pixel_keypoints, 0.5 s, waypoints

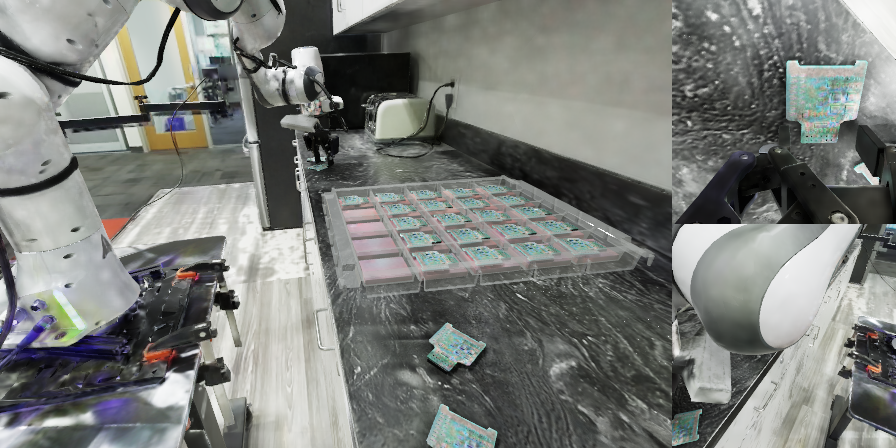R -39 -209 1098, 14 81 57, -76 -28 59, 55. Camera 324, -3 -89 -45

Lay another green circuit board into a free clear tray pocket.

R482358504499413501481406507
